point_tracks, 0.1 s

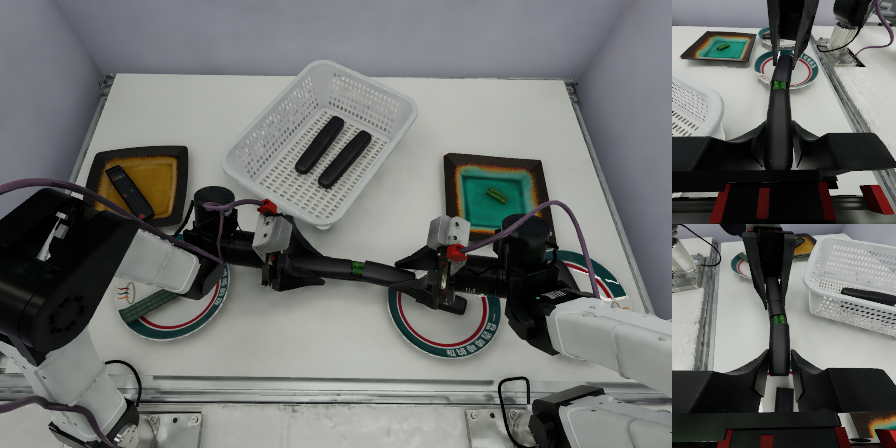R 103 82 651, -93 -9 35, 25 -86 45, 32. L -29 75 684, 99 15 8, -9 86 -51, 35. Camera 707, 1 -47 -88
0: (477.9, 285.0, 0.610)
1: (396.7, 289.8, 0.640)
2: (402.4, 260.2, 0.663)
10: (248.1, 258.0, 0.674)
11: (317.1, 283.2, 0.670)
12: (320.6, 253.5, 0.698)

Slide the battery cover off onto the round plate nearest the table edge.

0: (484.2, 300.1, 0.619)
1: (406.3, 296.0, 0.663)
2: (408.6, 285.2, 0.673)
10: (250.2, 258.5, 0.673)
11: (320.1, 275.7, 0.677)
12: (321.7, 264.9, 0.687)
